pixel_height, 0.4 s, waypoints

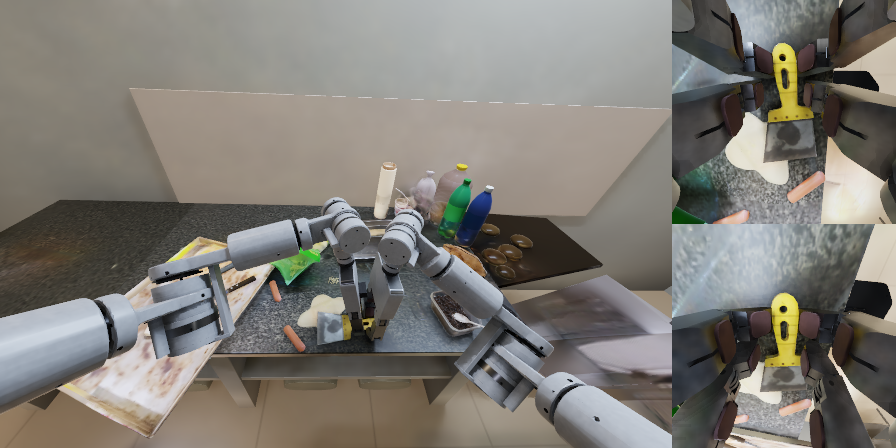R 144 751 429, -8 100 0, 3 1 -100, 21. L 103 727 431, 21 98 -1, -3 -1 -100, 74. Base. Camera 760, 2 60 80, 100 -4 0

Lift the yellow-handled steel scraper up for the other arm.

R369324011501500500504 L358320033501501500503 B500500501
